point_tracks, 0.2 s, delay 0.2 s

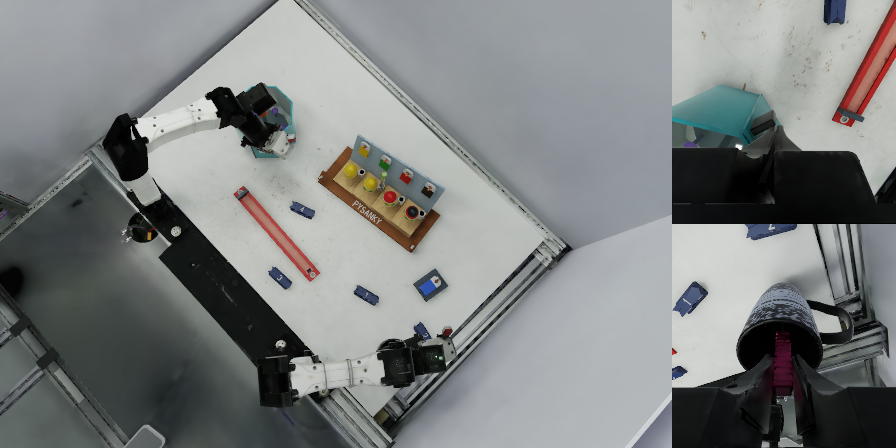R 146 327 1278, 22 13 97, 32 93 -20, 17. L -190 -204 1443, 42 44 80, -48 85 -21, 0. Camera 1487, 0 -22 -98
0: (389.8, 364.3, 1.162)
1: (393.1, 350.5, 1.281)
2: (398.3, 365.2, 1.274)
10: (242.8, 124.4, 1.347)
11: (265.4, 152.9, 1.440)
12: (269.1, 147.0, 1.445)

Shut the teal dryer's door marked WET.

0: (388.5, 362.9, 1.163)
1: (392.0, 353.7, 1.282)
2: (394.7, 361.7, 1.278)
10: (246.9, 123.0, 1.349)
11: (269.9, 151.3, 1.442)
12: (273.6, 145.4, 1.446)
